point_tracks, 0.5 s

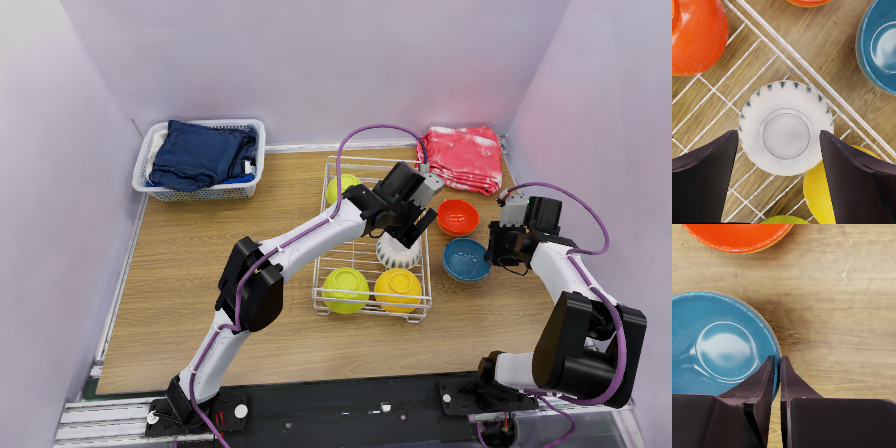R 372 74 929, -10 -5 99, 100 -2 10, 6. L 161 8 904, 52 5 85, 65 63 -43, 69. Camera 896, 0 -56 -83
0: (517.6, 261.9, 0.809)
1: (484.3, 254.8, 0.927)
2: (494.5, 254.5, 0.930)
10: (382.9, 225.4, 0.802)
11: (417.9, 239.7, 0.885)
12: (390.7, 216.0, 0.923)

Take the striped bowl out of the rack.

0: (516.9, 266.1, 0.817)
1: (484.4, 259.8, 0.935)
2: (492.1, 259.5, 0.937)
10: (383.3, 229.5, 0.804)
11: (416.5, 245.0, 0.890)
12: (389.8, 221.1, 0.927)
